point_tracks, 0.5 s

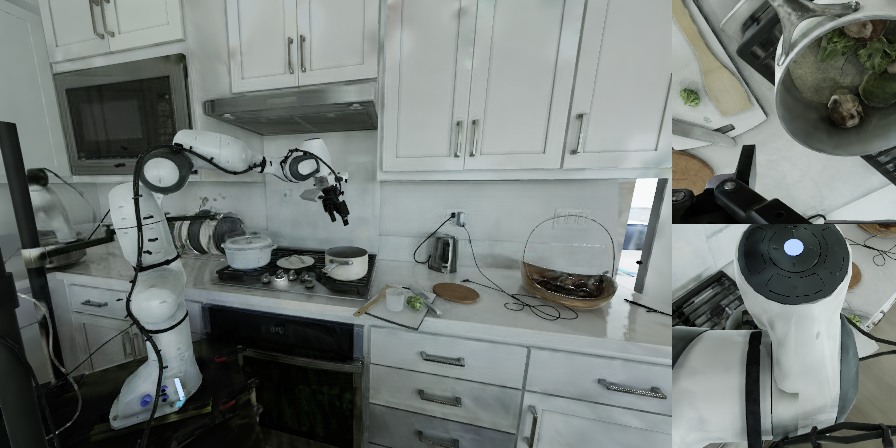R 17 -2 986, 30 88 36, -53 -16 83, 87. Camera 473, 0 -99 -17
0: (331.2, 196.6, 0.943)
1: (347.4, 225.5, 0.942)
2: (333.4, 221.5, 1.031)

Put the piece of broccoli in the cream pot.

0: (365.3, 221.5, 0.903)
1: (378.3, 254.2, 0.889)
2: (366.2, 245.7, 0.988)
